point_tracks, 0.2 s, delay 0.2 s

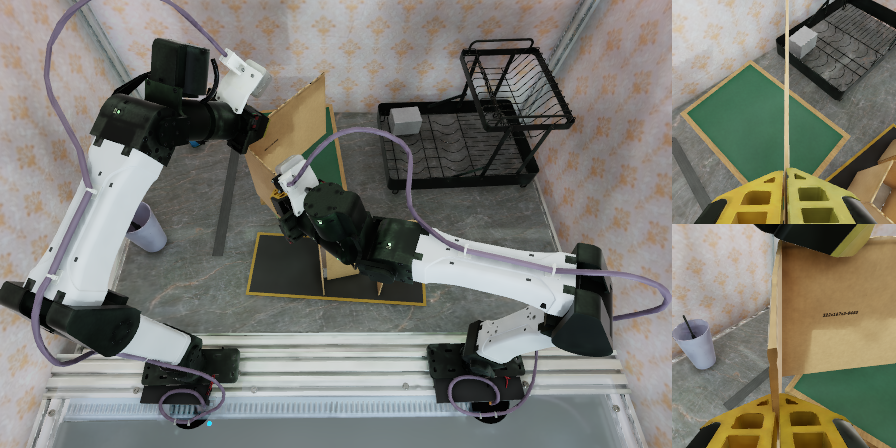R -97 -53 644, -66 -46 59, 72 -60 34, 2. L -131 -181 651, 49 -23 84, 77 56 -30, 2. Camera 854, 0 -49 -87
0: (324.3, 225.5, 0.573)
1: (275.2, 197.1, 0.640)
2: (285.0, 189.8, 0.647)
10: (208.6, 121.2, 0.550)
11: (266.3, 124.4, 0.648)
12: (257.2, 118.4, 0.654)

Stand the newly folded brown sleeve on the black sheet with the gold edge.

0: (330.6, 225.8, 0.571)
1: (281.1, 197.3, 0.639)
2: (290.0, 190.6, 0.646)
10: (210.6, 123.5, 0.555)
11: (269.6, 128.4, 0.650)
12: (262.0, 122.8, 0.657)
